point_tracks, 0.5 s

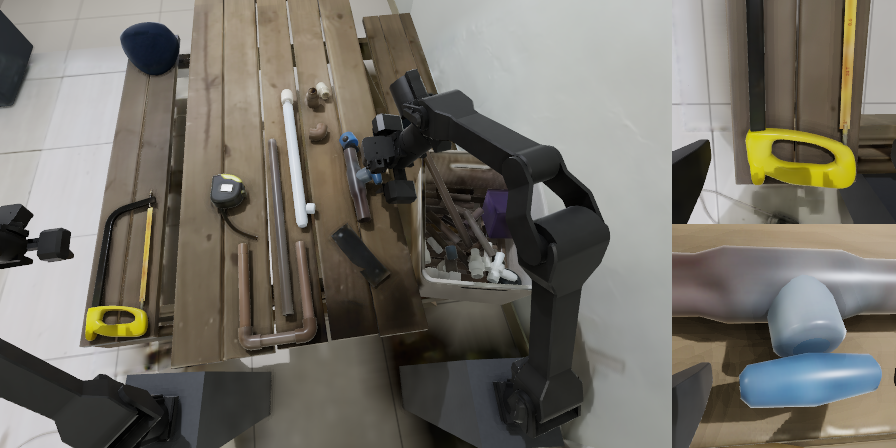R 91 -114 728, -38 27 89, -13 -96 23, 83. L -623 74 711, 1 32 95, 99 -14 4, 84. Camera 655, 0 -41 -91
0: (408.4, 147.2, 0.622)
1: (381.1, 194.7, 0.716)
2: (373.6, 151.6, 0.740)
10: (-7.5, 244.0, 0.597)
11: (72.6, 254.9, 0.713)
12: (23.4, 261.8, 0.709)

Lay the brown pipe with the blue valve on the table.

0: (433.3, 132.3, 0.556)
1: (399.5, 186.4, 0.651)
2: (390.8, 139.5, 0.674)
10: (-7.4, 244.0, 0.597)
11: (73.0, 254.9, 0.713)
12: (23.2, 261.9, 0.709)
